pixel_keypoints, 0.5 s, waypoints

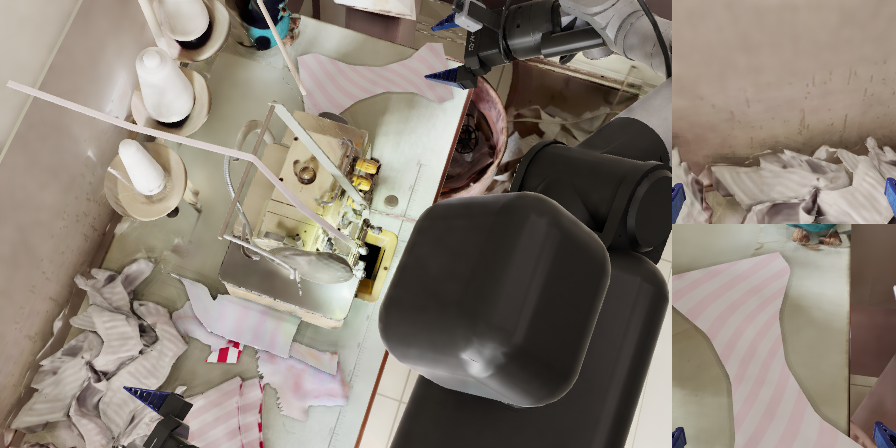R 173 -306 1327, -82 4 58, 16 -95 28, 96. L -310 271 1006, -83 -42 38, 52 -82 24, 103. Camera 1275, 0 -29 -96

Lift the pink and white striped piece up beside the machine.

R627246530566306534574227532
